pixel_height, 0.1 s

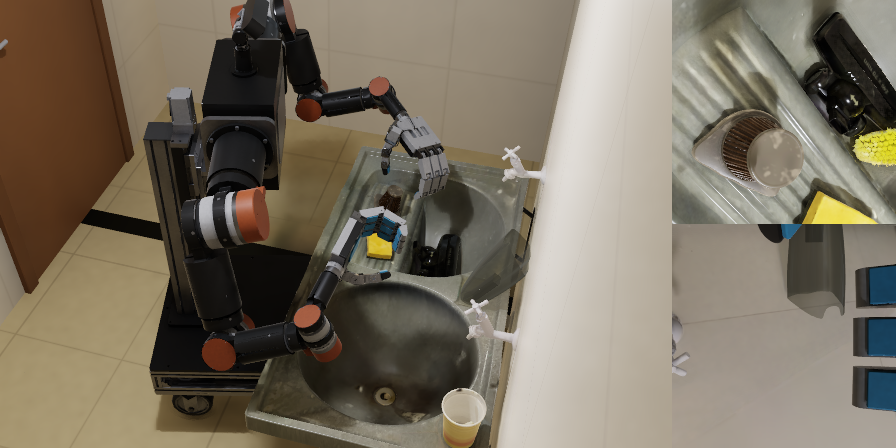R 137 1462 1417, 93 27 -25, -37 66 -66, 42, tips -99 -62 138, -104 -119 139, -77 -133 135, -51 -149 132. L 196 1630 1938, -27 96 2, 86 25 -44, 99, tips -104 48 144, -132 167 143, -102 181 142, -71 192 139. Base. Head 0 43. Camera 1720, 0 69 73, 100 0 0

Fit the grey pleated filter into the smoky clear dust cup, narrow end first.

R389244263502487496503t500500500i500500500m500500500r500500500 L401176091500500500499t500499500i500500500m500500500r500500500 B500500500
